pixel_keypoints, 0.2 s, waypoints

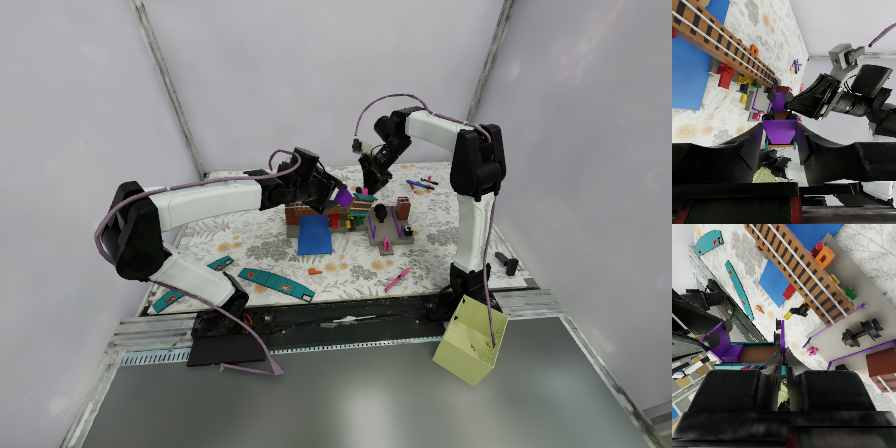R 92 -91 864, -61 65 45, 58 -2 82, 5. L 0 -85 792, 40 -17 90, 46 -82 -35, 53. Camera 707, 0 -73 -69

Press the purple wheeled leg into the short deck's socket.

R557413503528456507531456498 L480461500502449510497464491
